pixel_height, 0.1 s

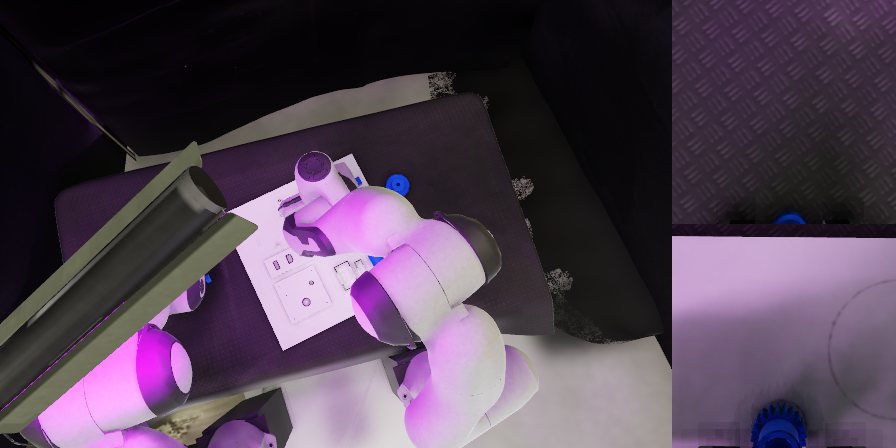R -39 1225 317, 1 100 -1, 90 0 44, 32. L -342 1244 166, 1 100 -1, 90 0 44, 27. Camera 1257, 0 98 21, 100 0 0

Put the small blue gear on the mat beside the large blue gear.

R319202029502500501501 L199262032500500500502
